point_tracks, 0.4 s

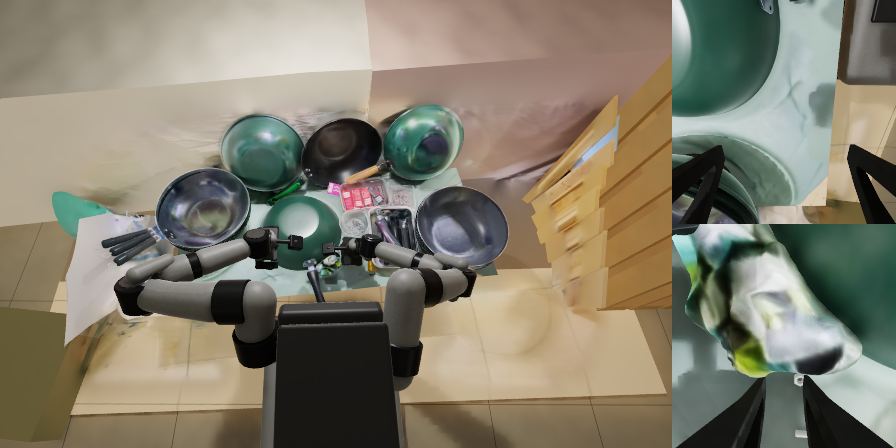R 32 133 1391, -29 45 85, -6 -89 45, 26. L -211 97 1206, -3 43 90, 4 90 -43, 89. Camera 1313, 1 -46 -89
0: (355.6, 247.3, 1.289)
1: (345.0, 266.0, 1.381)
2: (344.2, 254.4, 1.401)
10: (264.7, 239.7, 1.098)
11: (269.5, 270.8, 1.183)
12: (270.6, 238.7, 1.229)

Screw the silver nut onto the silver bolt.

0: (355.6, 246.7, 1.294)
1: (345.2, 265.7, 1.384)
2: (344.3, 253.8, 1.406)
